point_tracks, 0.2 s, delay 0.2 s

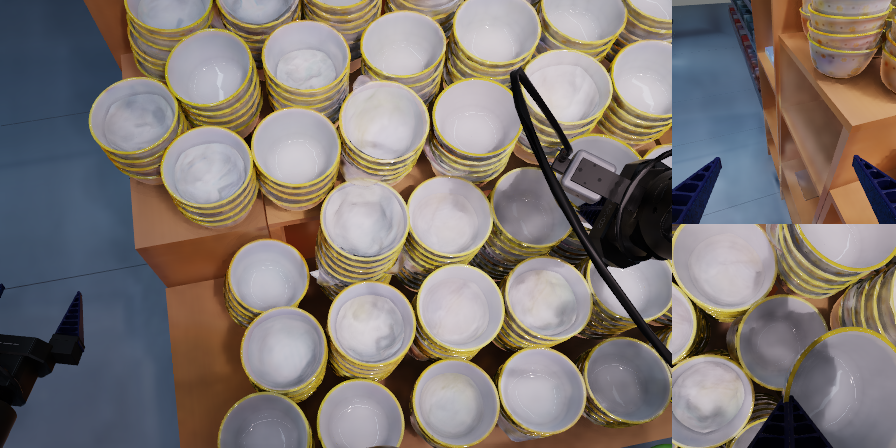R 301 -17 760, -25 -7 97, 47 -88 6, 3. L -389 92 816, 11 -76 65, 99 9 -6, 103. Camera 1023, 0 -39 -92
0: (657.2, 215.3, 0.644)
1: (579.5, 218.0, 0.760)
2: (587.8, 201.7, 0.761)
10: (-4.1, 378.5, 0.738)
11: (83.8, 299.0, 0.812)
12: (-7.6, 289.8, 0.819)

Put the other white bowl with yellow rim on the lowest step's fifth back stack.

0: (676.5, 211.4, 0.699)
1: (602.2, 213.6, 0.815)
2: (609.3, 200.3, 0.816)
